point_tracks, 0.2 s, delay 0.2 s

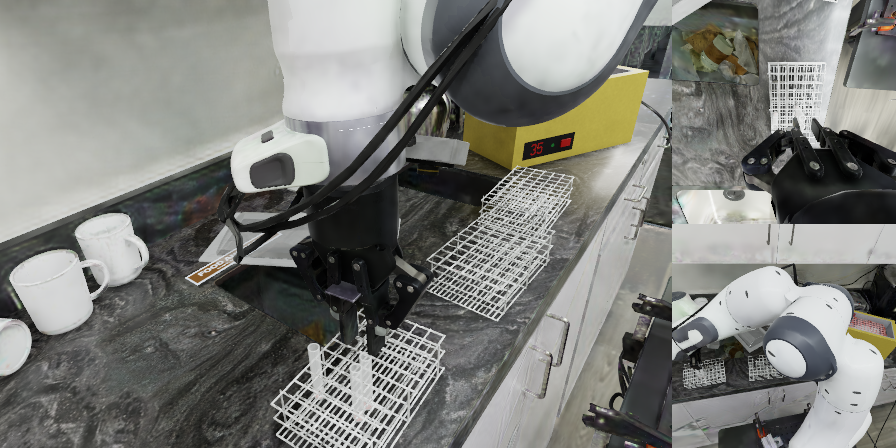R 25 104 435, 9 88 47, 81 22 -55, 27. Camera 414, -7 -87 -49
0: (354.0, 222.3, 0.378)
1: (342.5, 325.7, 0.448)
2: (384.1, 342.9, 0.422)

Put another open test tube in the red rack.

0: (357.5, 229.3, 0.377)
1: (342.6, 329.5, 0.449)
2: (383.8, 348.2, 0.424)
